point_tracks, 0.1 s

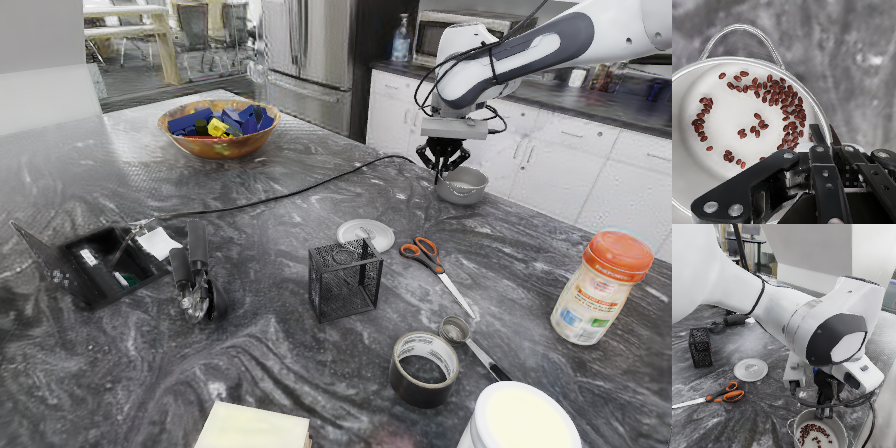R 258 -113 934, 1 83 56, -97 -12 20, 4. Camera 473, 4 -82 -58
0: (445.8, 133.2, 0.867)
1: (443.4, 179.7, 0.932)
2: (433.5, 178.8, 0.936)

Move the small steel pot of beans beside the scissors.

0: (445.5, 134.2, 0.868)
1: (441.8, 180.4, 0.934)
2: (433.6, 179.6, 0.938)
